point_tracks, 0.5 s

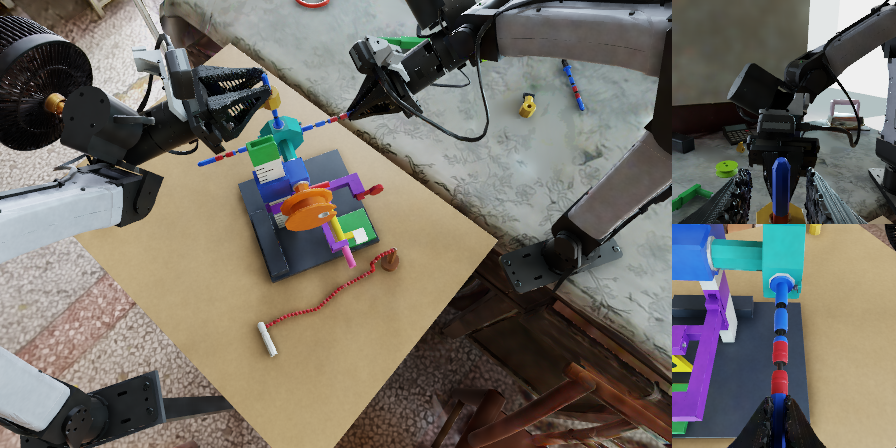R 30 -174 653, -80 46 37, -35 -88 33, 7. L -98 -177 530, 92 -39 -8, 34 87 -36, 29. Camera 709, -2 -37 -93
0: (422.8, 66.0, 0.608)
1: (358.3, 119.3, 0.648)
2: (351.9, 105.5, 0.658)
10: (174.5, 123.5, 0.539)
11: (263.8, 99.0, 0.521)
12: (253.1, 70.2, 0.539)

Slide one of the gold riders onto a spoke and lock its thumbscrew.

0: (422.8, 65.9, 0.608)
1: (358.0, 118.6, 0.649)
2: (352.2, 106.2, 0.657)
10: (177.6, 120.4, 0.537)
11: (267.7, 96.4, 0.520)
12: (256.8, 67.4, 0.537)
